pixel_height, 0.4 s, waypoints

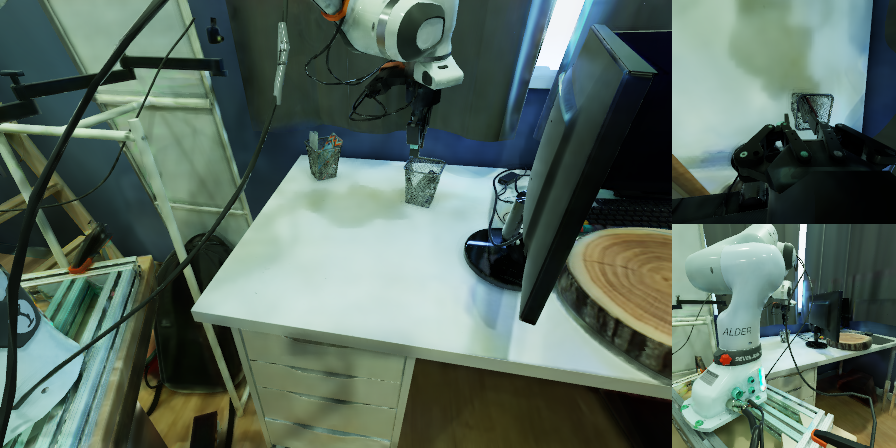R 192 305 758, 5 99 13, 43 -14 89, 40. Camera 483, -1 57 82, 100 1 0

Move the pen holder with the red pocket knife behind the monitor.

R415173103500500500501
